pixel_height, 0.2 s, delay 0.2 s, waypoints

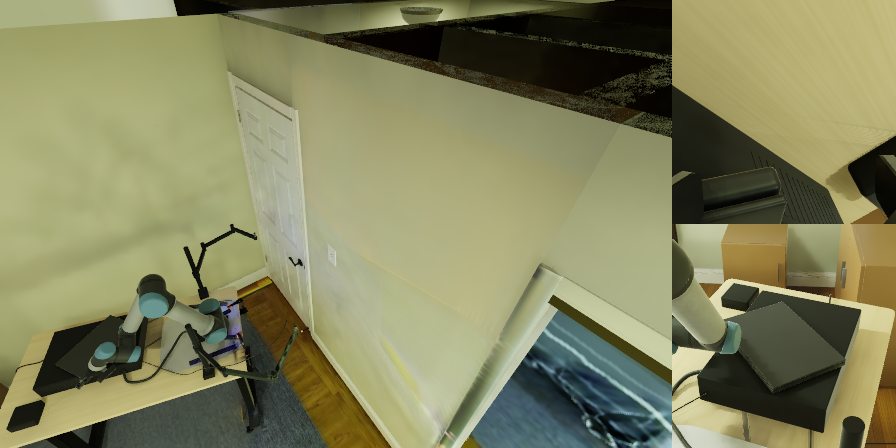R -1284 1667 785, -61 78 -15, -18 -32 -93, 85. Camera 1686, 0 63 78, 100 0 0

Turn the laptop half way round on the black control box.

R084379021500500501501
